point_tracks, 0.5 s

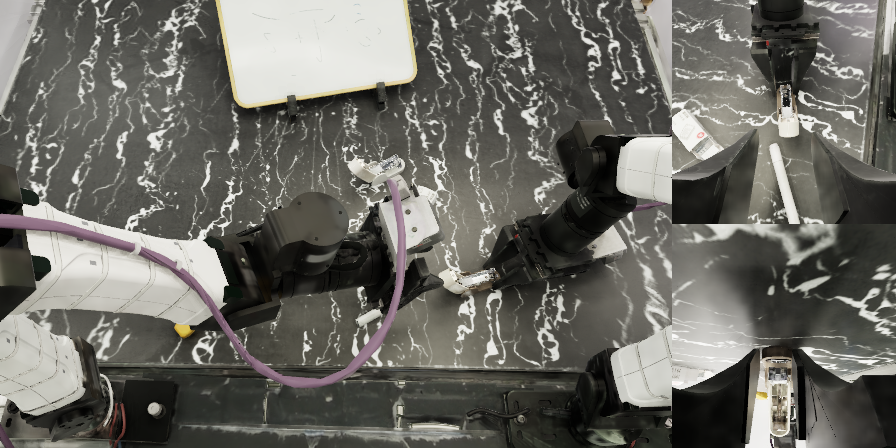R 228 69 755, -27 53 80, 30 84 -45, 26. L 111 47 644, 93 -9 35, 25 86 -45, 42. Camera 707, 1 -47 -88
0: (552.3, 228.5, 0.658)
1: (493.7, 259.3, 0.765)
2: (508.3, 288.8, 0.744)
10: (334.6, 276.4, 0.603)
11: (438.4, 287.4, 0.631)
12: (421.3, 240.6, 0.658)

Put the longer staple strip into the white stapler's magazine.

0: (556.2, 224.1, 0.655)
1: (494.5, 247.8, 0.769)
2: (516.8, 292.4, 0.737)
10: (337.9, 251.0, 0.604)
11: (432.0, 275.7, 0.645)
12: (422.0, 236.7, 0.669)
